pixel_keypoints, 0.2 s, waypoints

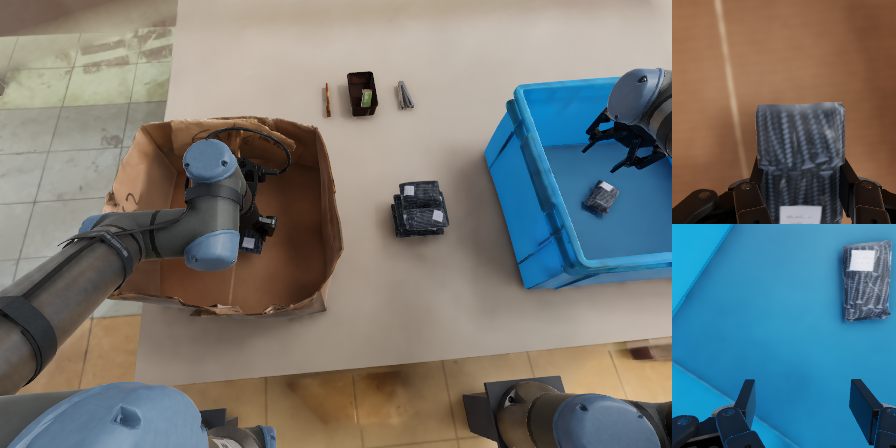R 581 -144 792, -7 41 91, 70 67 -25, 65. L -193 25 836, 1 40 92, 99 10 -5, 47. Camera 835, 2 -39 -92

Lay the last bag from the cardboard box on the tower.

R812387595755419580786446586 L404484500423517501412515499
